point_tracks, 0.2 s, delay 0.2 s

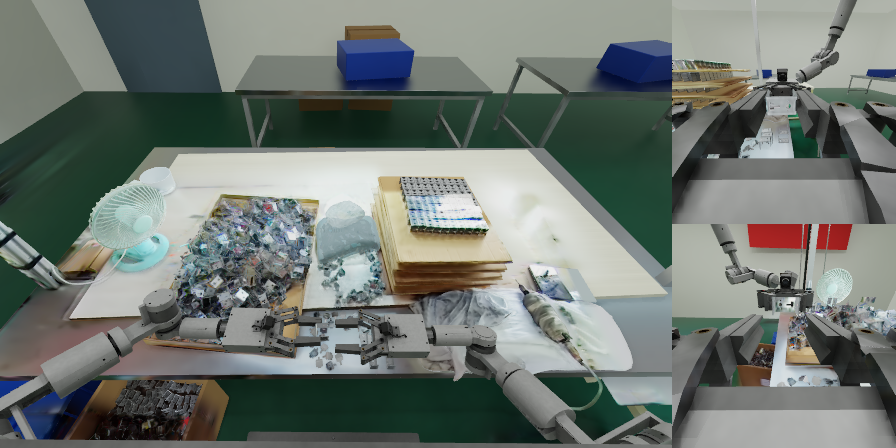R 8 267 696, -100 0 -1, 0 -71 70, 47. L -48 252 683, 100 3 0, -2 71 -71, 34. Base. Camera 851, 1 -71 -71
0: (389.6, 335.7, 0.697)
1: (339.7, 350.1, 0.672)
2: (339.3, 322.3, 0.720)
10: (264.5, 330.1, 0.682)
11: (314.9, 342.8, 0.664)
12: (316.4, 320.6, 0.702)
base: (0.000, 0.000, 0.000)

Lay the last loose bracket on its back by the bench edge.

0: (386.8, 332.9, 0.688)
1: (336.2, 347.7, 0.663)
2: (336.1, 319.1, 0.711)
10: (264.6, 330.2, 0.682)
11: (315.0, 341.6, 0.666)
12: (316.4, 321.9, 0.699)
